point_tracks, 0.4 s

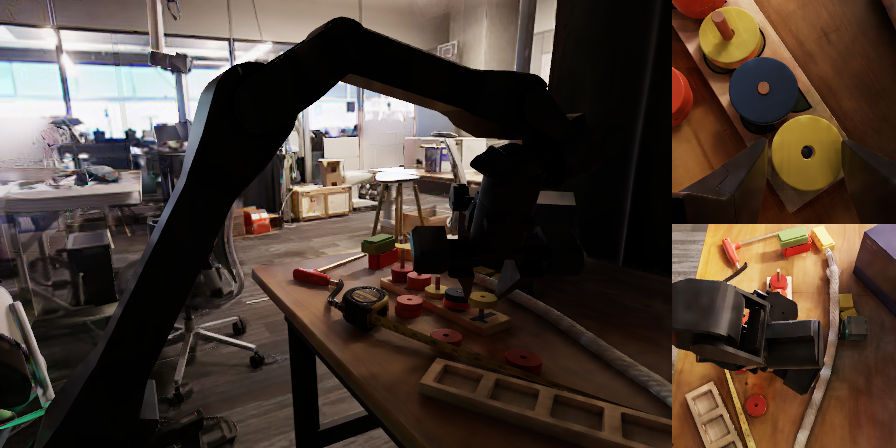R 185 85 545, 4 77 64, 100 0 -6, 33. Camera 249, -2 -98 -21
0: (502.2, 217.6, 0.468)
1: (460.8, 291.1, 0.547)
2: (503.9, 291.7, 0.543)

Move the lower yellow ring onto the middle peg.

0: (473.2, 193.6, 0.506)
1: (435.6, 266.3, 0.582)
2: (472.1, 265.4, 0.584)
